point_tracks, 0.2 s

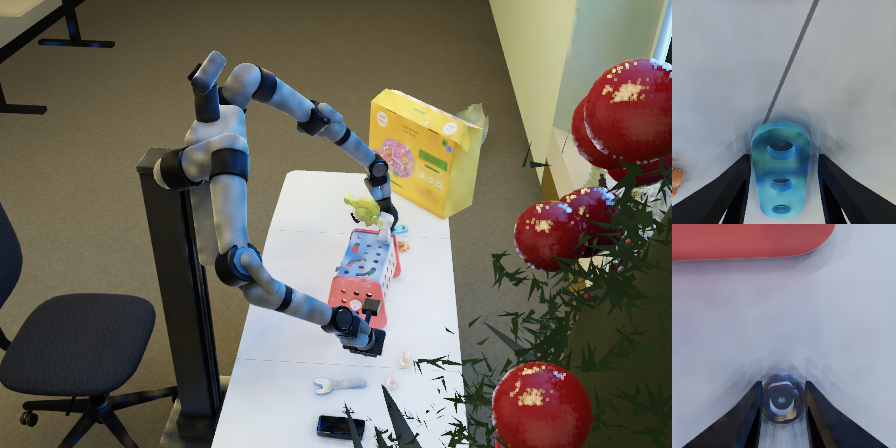R 85 330 1862, 15 39 91, 96 15 -23, 26. L 170 15 2328, 17 78 60, -28 -55 79, 42. Camera 1342, 0 -83 -56
0: (362.6, 336.5, 1.753)
1: (359.6, 345.9, 1.867)
2: (376.5, 349.3, 1.856)
10: (382.4, 199.6, 2.256)
11: (383.8, 223.4, 2.352)
12: (390.1, 233.7, 2.303)

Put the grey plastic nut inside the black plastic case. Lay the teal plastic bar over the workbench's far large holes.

0: (362.0, 336.9, 1.754)
1: (364.0, 347.2, 1.865)
2: (371.3, 348.7, 1.860)
10: (382.4, 199.6, 2.256)
11: (386.0, 226.8, 2.336)
12: (388.0, 230.1, 2.320)
